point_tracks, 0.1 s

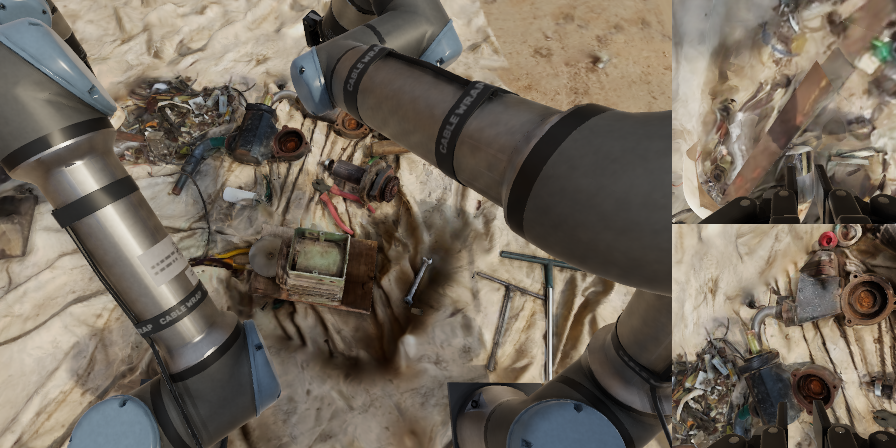R -26 -307 767, -32 12 94, 75 64 17, 21. L -563 -288 951, 9 56 82, -34 -76 55, 16. Camera 853, -1 -38 -93
0: (344.1, 28.3, 0.654)
1: (314.7, 57.1, 0.763)
2: (330.7, 72.2, 0.770)
10: (68.5, 58.5, 0.852)
11: (100.7, 99.3, 0.961)
12: (100.9, 108.2, 0.942)

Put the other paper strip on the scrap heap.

0: (344.2, 28.4, 0.654)
1: (314.7, 57.2, 0.763)
2: (330.8, 72.4, 0.770)
10: (87.9, 49.2, 0.897)
11: (116.3, 87.6, 1.008)
12: (117.1, 96.4, 0.989)
